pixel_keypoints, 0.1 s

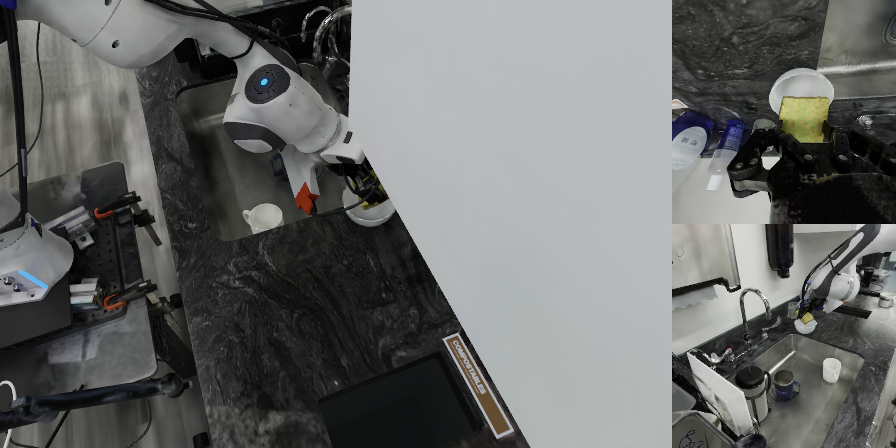R 80 -79 907, 52 35 78, -26 -80 54, 68. Camera 800, 0 -56 -83

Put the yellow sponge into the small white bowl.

R510411521544464531536437506
